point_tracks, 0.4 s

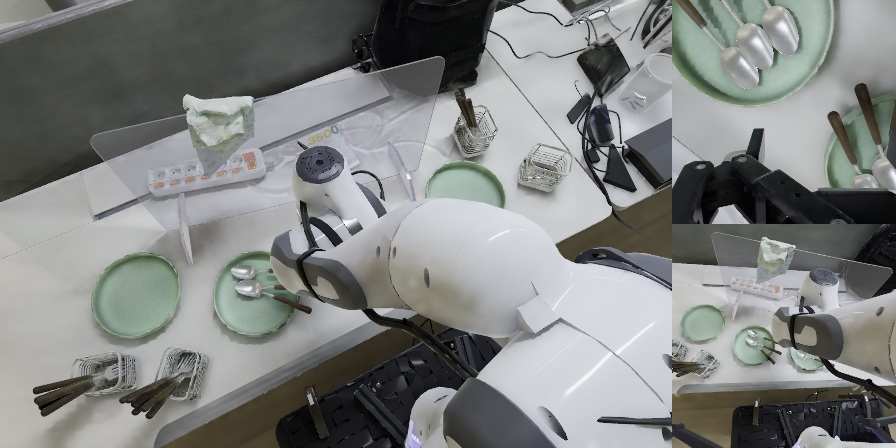R -26 46 913, -1 38 92, -48 81 -34, 89. Camera 1039, 0 -38 -92
0: (322.6, 223.9, 0.802)
1: (335.9, 224.8, 0.932)
2: (311.1, 266.7, 0.895)

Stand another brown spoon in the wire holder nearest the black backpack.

0: (300.9, 239.9, 0.795)
1: (307.5, 235.4, 0.926)
2: (294.7, 282.9, 0.886)
